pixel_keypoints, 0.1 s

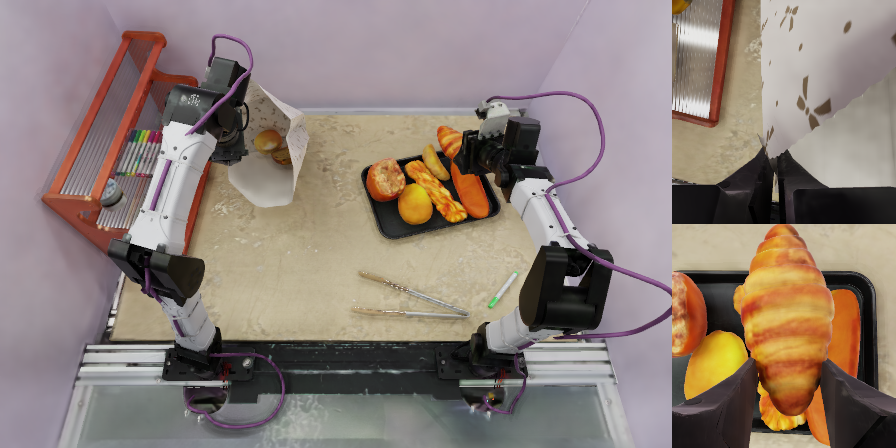R 312 -163 981, -26 -46 85, 96 -22 17, 43. L -224 -137 845, -20 -3 98, 98 -9 20, 4. Camera 977, 0 -47 -88

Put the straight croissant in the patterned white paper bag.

R650436467617410474625407467 L389389500398401499389402501
